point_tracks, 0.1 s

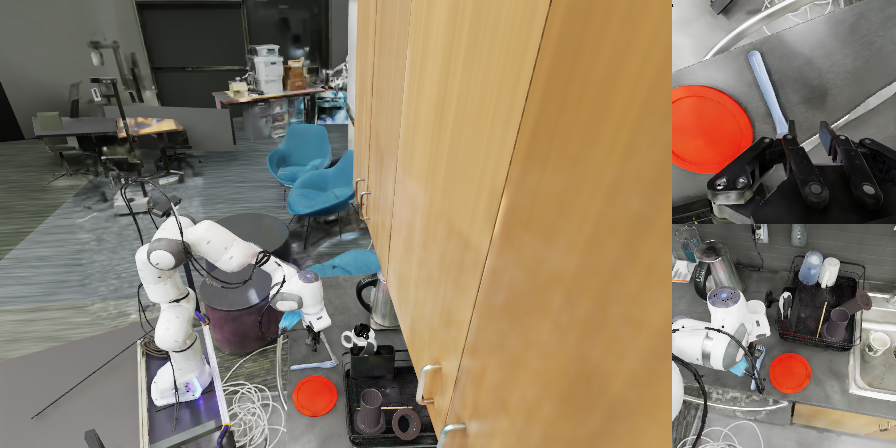R -77 458 1430, 3 84 54, 26 -52 81, 33. Camera 1205, 0 -86 -51
0: (313.6, 323.0, 1.365)
1: (313.5, 350.9, 1.408)
2: (317.6, 339.9, 1.451)

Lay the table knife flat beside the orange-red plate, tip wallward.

0: (317.9, 316.0, 1.380)
1: (315.0, 343.9, 1.421)
2: (322.1, 334.6, 1.461)
